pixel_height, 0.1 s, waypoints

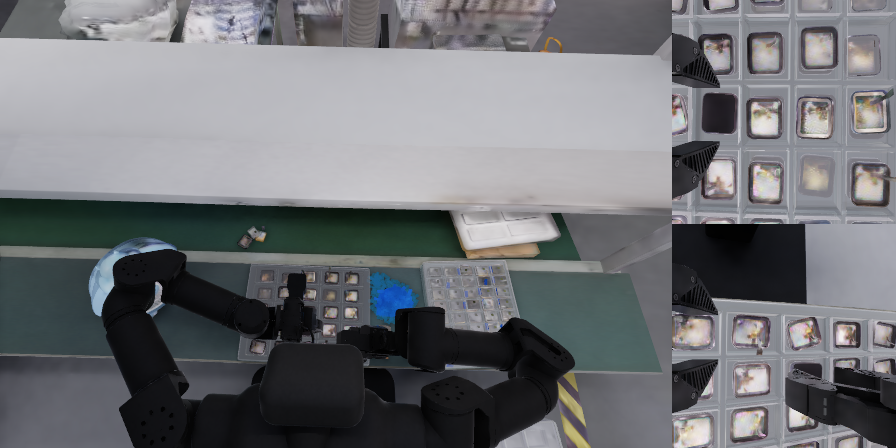R 49 1099 107, -41 91 0, 2 1 100, 43. L -80 1102 161, 0 100 0, 100 0 -4, 52. Camera 1157, 1 91 41, 100 -1 0

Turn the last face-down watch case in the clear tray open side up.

R352331088502501511513 L305329055500500500499
